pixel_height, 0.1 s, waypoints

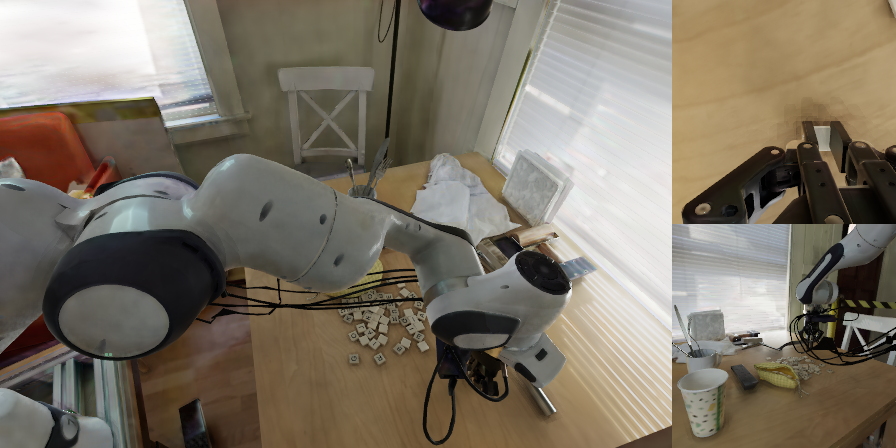R 254 683 253, 1 100 1, 14 -1 99, 17. Camera 705, -2 71 71, 100 3 0

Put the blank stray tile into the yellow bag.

R438330069499526501483
